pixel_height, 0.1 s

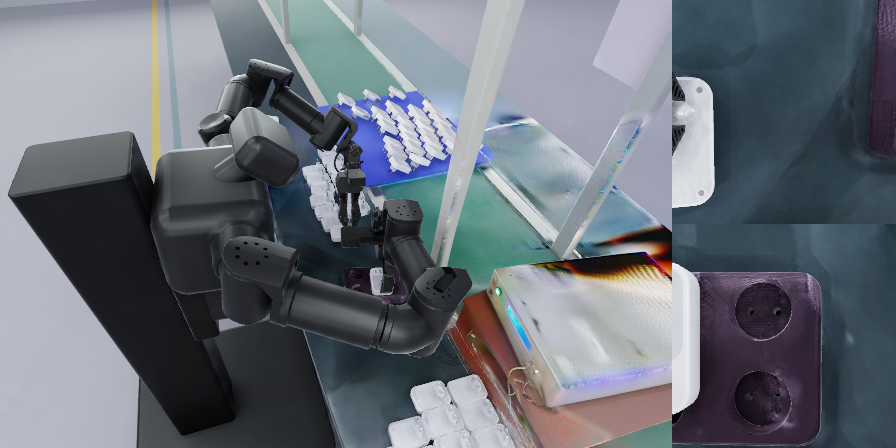R 131 943 738, -1 100 0, -4 0 100, 108. L 43 951 972, 3 94 -35, -99 -1 -10, 14. Camera 1002, 0 70 72, 100 0 0

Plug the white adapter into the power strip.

R383277071507500500499 L351222069495495503486
